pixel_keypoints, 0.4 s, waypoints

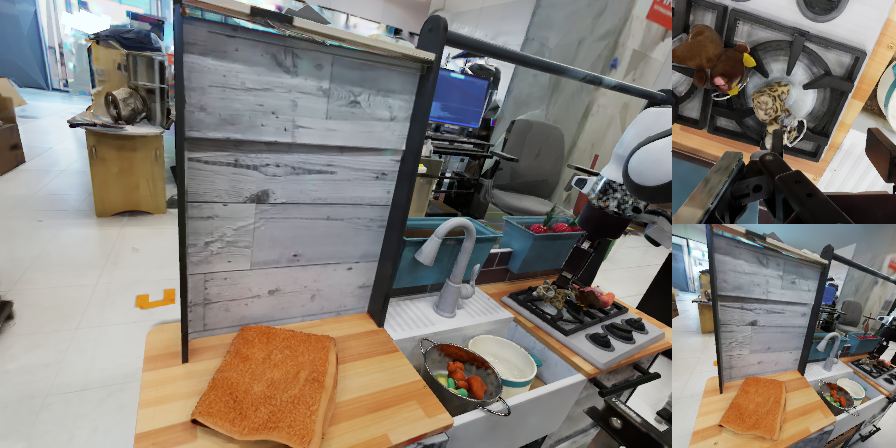R 486 113 690, -18 87 47, -70 22 -68, 64. Camera 514, 15 -91 -38

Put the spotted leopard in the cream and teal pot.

R766500537738561537730581533
